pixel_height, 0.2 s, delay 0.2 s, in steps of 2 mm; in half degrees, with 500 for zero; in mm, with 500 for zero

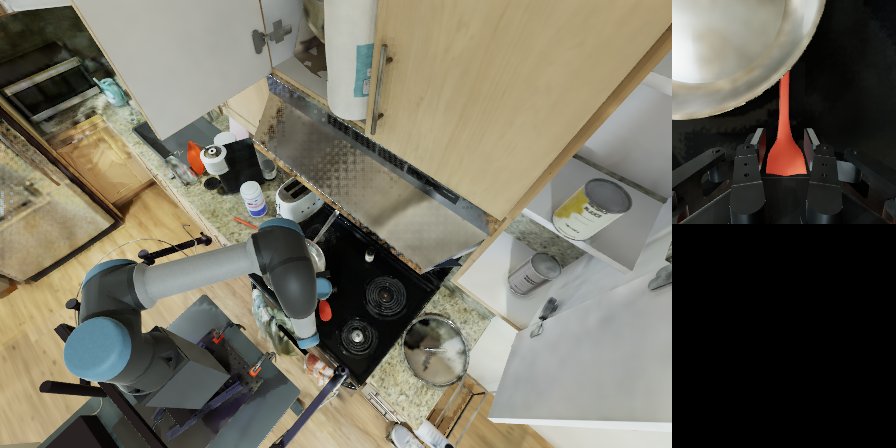R -71 1372 478, -5 96 26, 98 0 19, 35. Camera 1444, 0 85 53, 100 0 0

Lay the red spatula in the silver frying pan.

R322294026500500500501
